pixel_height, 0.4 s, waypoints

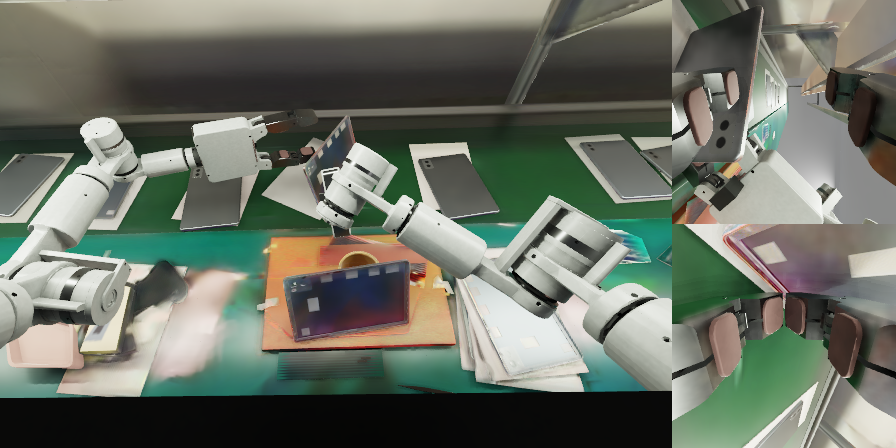R -3 731 647, 1 69 72, -14 -71 68, 14. L -68 540 683, 94 7 34, 9 -100 -4, 102. Base. Head 0 54. Camera 748, -1 81 59, 100 1 0

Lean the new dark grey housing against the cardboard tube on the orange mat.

R337194018500500501499 L314136206505500509500 B500500500
